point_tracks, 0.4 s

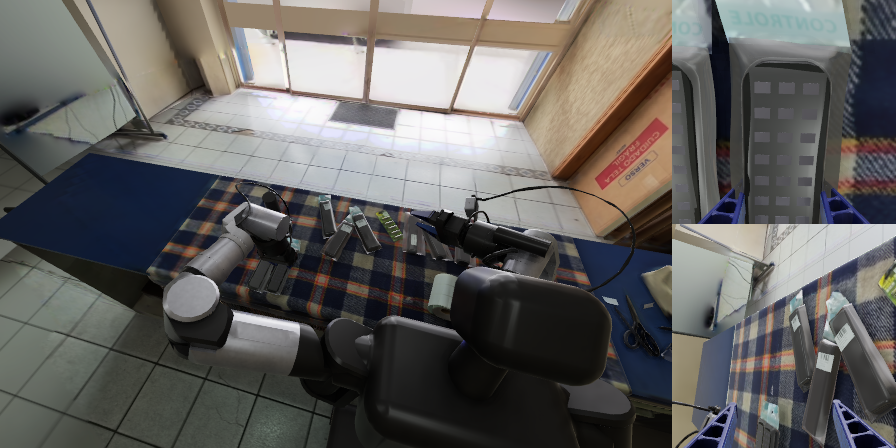R 237 -16 756, -59 -37 72, 49 54 68, 55. L -177 142 868, 4 50 86, 97 18 -15, 41. Camera 800, 0 -61 -79
0: (454.3, 235.0, 0.670)
1: (413.0, 211.3, 0.730)
2: (420.0, 225.5, 0.781)
10: (274.8, 251.5, 0.764)
11: (292.1, 267.9, 0.864)
12: (274.9, 264.2, 0.872)

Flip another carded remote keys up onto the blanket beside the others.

0: (454.4, 234.9, 0.670)
1: (413.0, 211.1, 0.729)
2: (420.1, 225.5, 0.782)
10: (275.4, 252.2, 0.768)
11: (294.1, 269.1, 0.866)
12: (273.3, 264.4, 0.877)
